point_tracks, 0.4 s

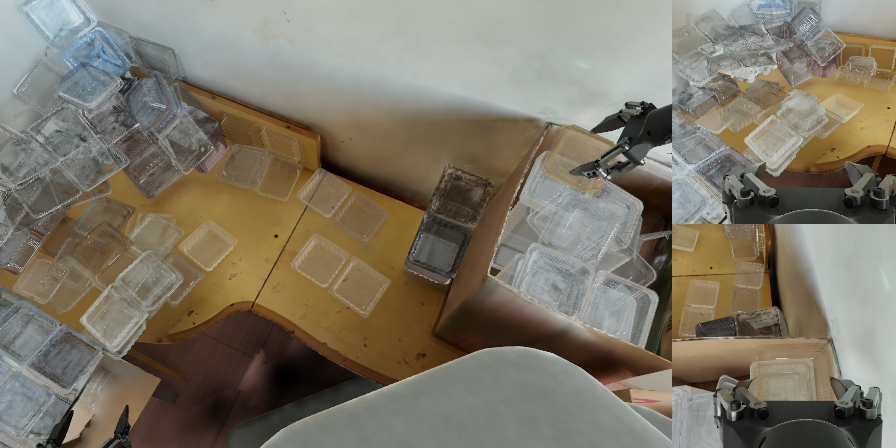R 393 -114 783, -31 12 94, 52 -81 27, 84. L -387 306 806, -7 -50 86, 100 -9 3, 89. Camera 1080, 0 -43 -90
0: (653.8, 129.3, 0.670)
1: (571.3, 177.6, 0.769)
2: (596.4, 126.8, 0.797)
10: (69.9, 481.4, 0.703)
11: (132.9, 408.1, 0.808)
12: (65.2, 414.5, 0.805)

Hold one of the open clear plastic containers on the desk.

0: (654.0, 129.1, 0.670)
1: (570.9, 179.0, 0.768)
2: (596.8, 125.5, 0.798)
